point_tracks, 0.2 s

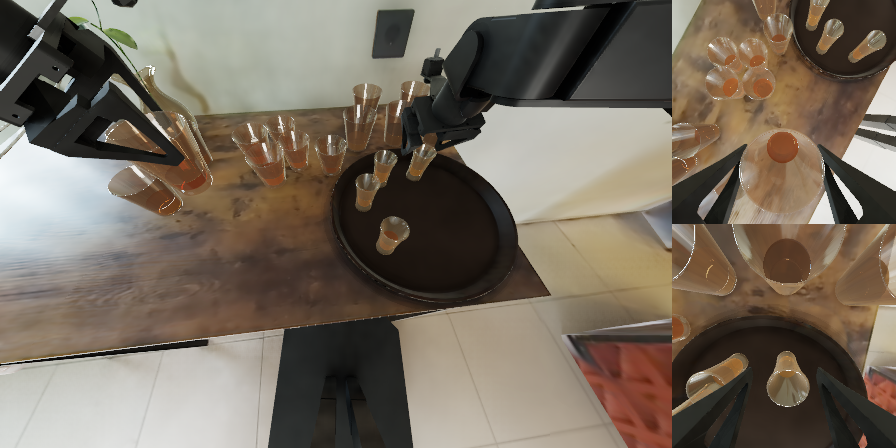R 175 -156 383, -4 26 97, 98 -15 8, 71. L -203 -103 221, 35 27 90, 55 71 -43, 79. Base. Camera 327, 0 -50 -86
0: (463.0, 92.5, 0.267)
1: (400.6, 150.1, 0.379)
2: (443.1, 144.8, 0.386)
10: (-69.6, -0.5, 0.114)
11: (170.5, 160.0, 0.200)
12: (157.4, 116.5, 0.243)
base: (0.000, 0.000, 0.000)

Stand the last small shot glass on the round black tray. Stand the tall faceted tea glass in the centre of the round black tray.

0: (476.6, 65.9, 0.240)
1: (404.4, 135.6, 0.352)
2: (450.6, 130.4, 0.361)
10: (-27.9, -3.0, 0.115)
11: (189.2, 147.9, 0.209)
12: (180.2, 122.5, 0.234)
base: (0.000, 0.000, 0.002)
